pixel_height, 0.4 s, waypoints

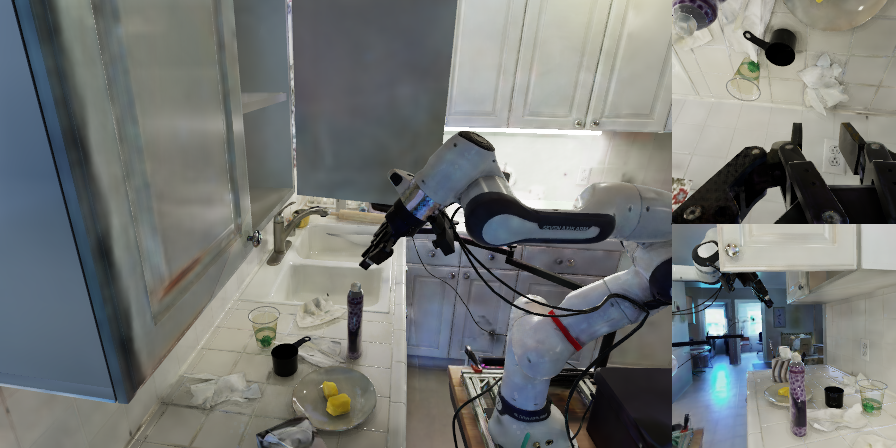R 68 408 825, -55 81 23, -20 14 -97, 28. Camera 820, 0 37 93, 100 0 0

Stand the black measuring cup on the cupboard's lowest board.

R304294324505538513499
